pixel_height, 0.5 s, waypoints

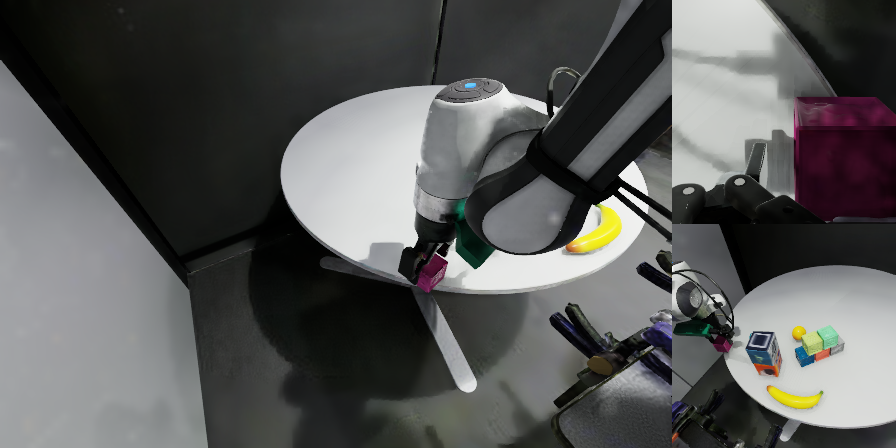R 138 490 346, 0 100 0, -75 0 -66, 88. Camera 524, -6 71 70, 100 8 0

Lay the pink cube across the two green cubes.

R427268034500500500446
